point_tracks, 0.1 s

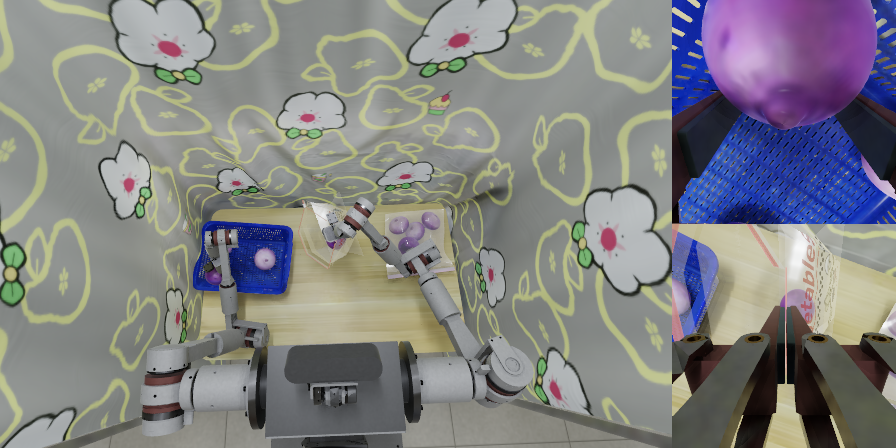R -12 21 1123, -12 2 99, 93 -35 12, 1. L -432 185 1322, -15 44 88, -54 -79 30, 66. Camera 1347, 0 -35 -94
0: (336.9, 230.5, 1.004)
1: (329.4, 231.7, 1.122)
2: (335.4, 229.5, 1.125)
10: (218.8, 261.2, 1.216)
11: (218.6, 262.9, 1.335)
12: (228.5, 281.5, 1.309)

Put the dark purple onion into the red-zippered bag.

0: (337.0, 230.4, 1.004)
1: (329.6, 231.6, 1.122)
2: (335.3, 229.5, 1.125)
10: (213.4, 255.8, 1.164)
11: (217.2, 259.8, 1.283)
12: (224.6, 274.8, 1.261)
